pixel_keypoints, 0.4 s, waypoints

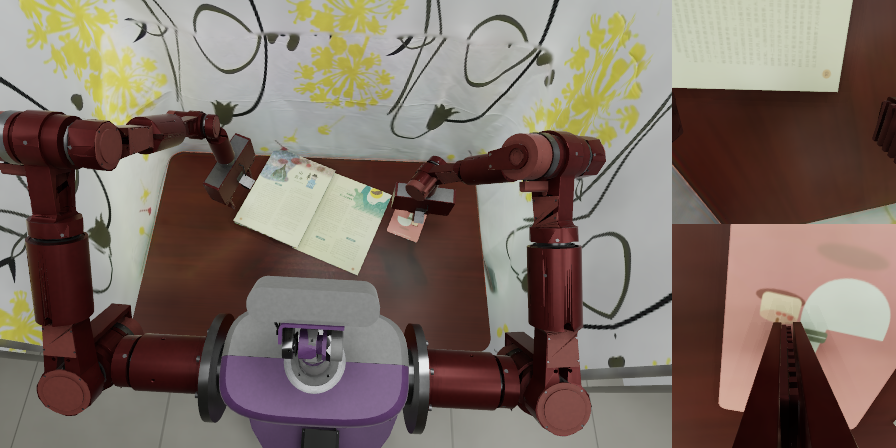R 241 -24 1243, 0 38 92, -99 -13 6, 0. L -270 -94 1149, -2 39 92, -40 84 -36, 91. Camera 1157, 1 -38 -92

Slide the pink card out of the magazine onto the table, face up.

R584458485587486485565482487 L395418500394476499415425501
